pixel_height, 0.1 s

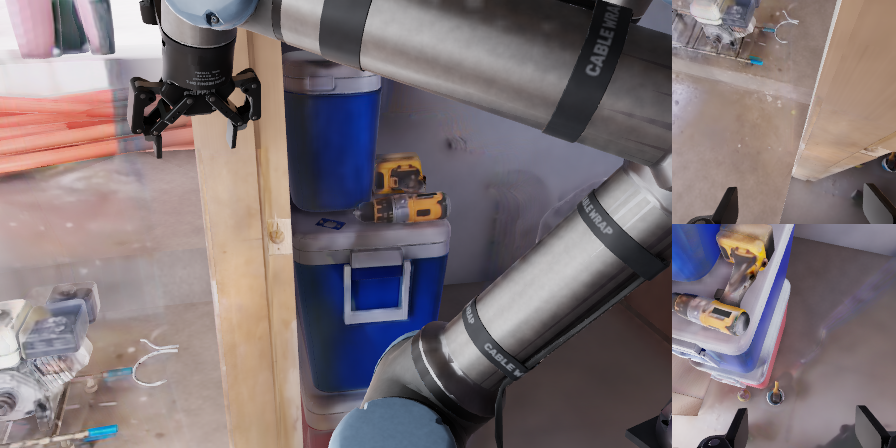R 381 190 1003, -20 87 44, 91 -1 42, 76. L -179 189 711, -22 88 43, 90 1 44, 88. Camera 455, -1 38 92, 100 2 0

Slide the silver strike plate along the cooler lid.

R517117231500520500459 L214138279500506505500
